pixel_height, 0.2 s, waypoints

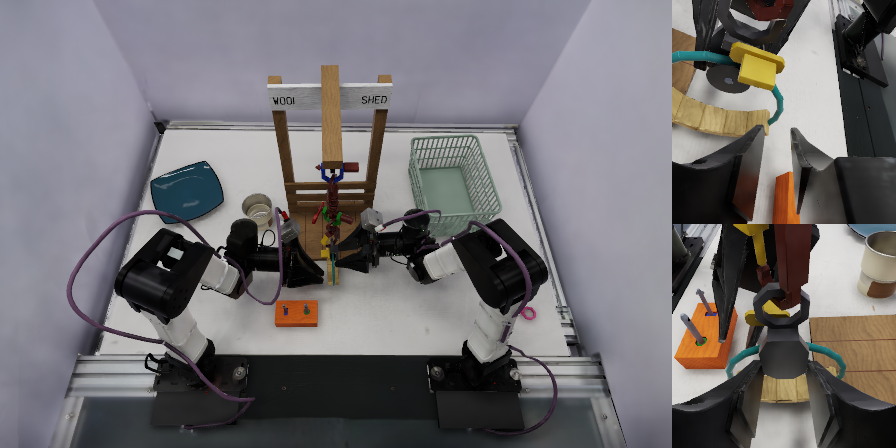R 19 855 422, -100 8 -3, -3 4 100, 33. L -32 868 377, 99 11 0, 6 -49 -87, 21. Camera 956, 1 86 51, 100 -1 0

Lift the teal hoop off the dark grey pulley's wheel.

R340255101500500500467 L321274091499499501501
